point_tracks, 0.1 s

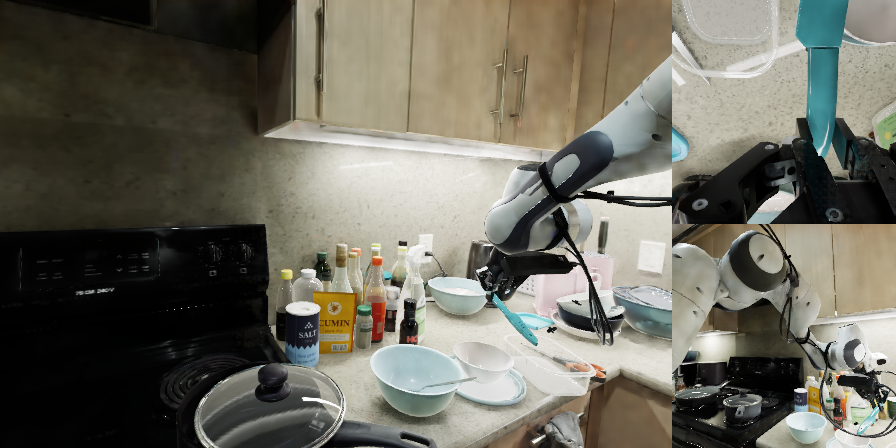R 401 182 824, 1 86 51, -100 5 -6, 23. Camera 442, 3 -99 -11
0: (506.9, 257.8, 0.763)
1: (502.9, 295.6, 0.825)
2: (486.6, 296.6, 0.823)

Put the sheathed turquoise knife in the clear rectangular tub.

0: (523.1, 261.2, 0.766)
1: (512.3, 297.7, 0.832)
2: (504.7, 298.1, 0.831)
